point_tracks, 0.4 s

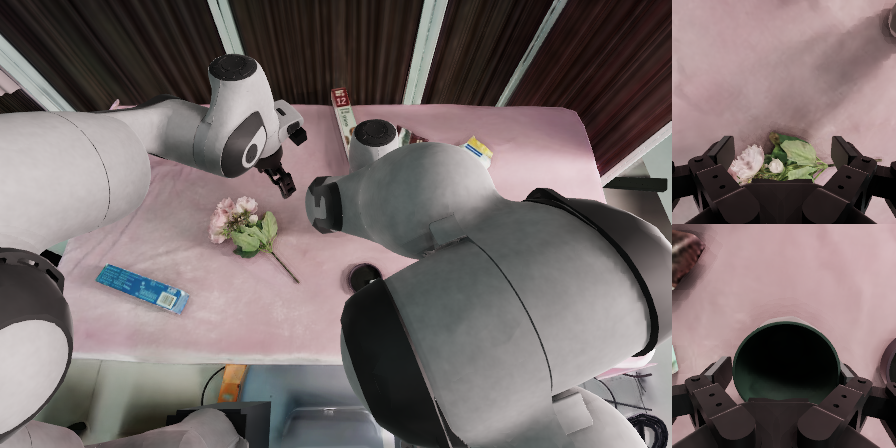R 77 -21 891, 4 40 91, 2 91 -40, 85. L -141 -97 820, 3 40 91, 66 68 -32, 85. Camera 857, -3 -40 -91
0: (369.3, 192.4, 0.781)
1: (365.9, 197.1, 0.912)
2: (368.4, 235.2, 0.870)
10: (263.6, 150.7, 0.710)
11: (288.8, 196.6, 0.803)
12: (261.1, 167.4, 0.837)

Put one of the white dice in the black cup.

0: (371.4, 191.3, 0.766)
1: (367.2, 196.4, 0.897)
2: (369.8, 235.1, 0.854)
10: (263.5, 151.3, 0.710)
11: (288.7, 197.2, 0.803)
12: (261.0, 167.9, 0.836)
